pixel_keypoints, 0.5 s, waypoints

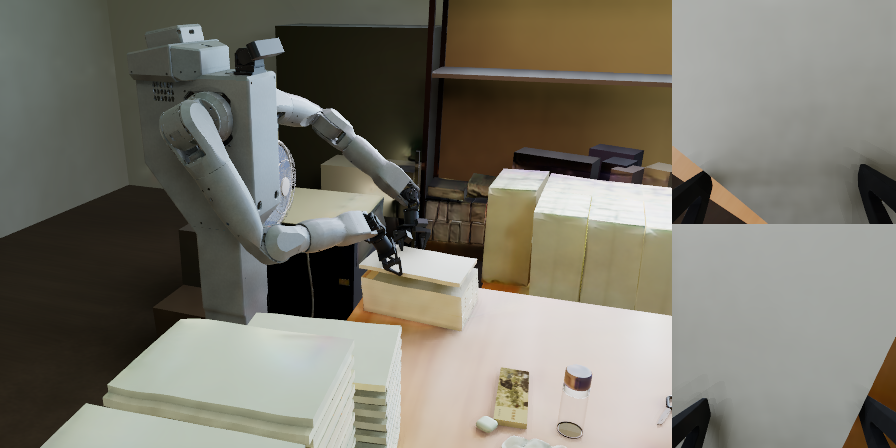R 223 153 2236, 53 72 45, 6 50 -87, 90. L 300 95 2416, 2 99 -16, -95 -3 -32, 90. Camera 1098, 0 -94 -34

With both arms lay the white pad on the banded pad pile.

R545519505559539505563563510 L575493491564537490587540487
